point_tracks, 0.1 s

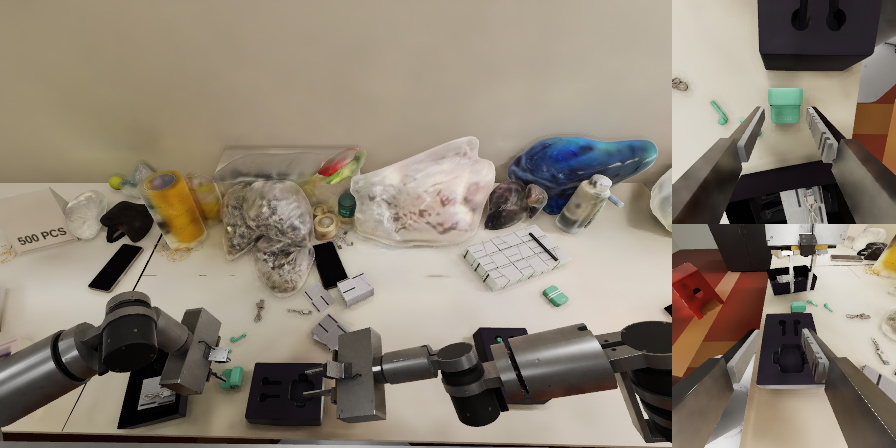R -50 313 632, -84 35 42, 3 -73 68, 36. L -254 327 720, 28 65 70, -2 74 -68, 36. Base. Camera 828, -2 -68 -74
0: (363.7, 372.9, 0.582)
1: (309.3, 398.2, 0.613)
2: (311.7, 367.7, 0.651)
10: (191.5, 348.9, 0.636)
11: (220.0, 382.4, 0.701)
12: (226.4, 356.3, 0.739)
base: (0.000, 0.000, 0.000)

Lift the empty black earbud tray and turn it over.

0: (363.7, 373.0, 0.582)
1: (309.4, 398.1, 0.613)
2: (311.7, 367.7, 0.651)
10: (190.0, 347.1, 0.631)
11: (218.9, 380.7, 0.697)
12: (225.2, 355.3, 0.734)
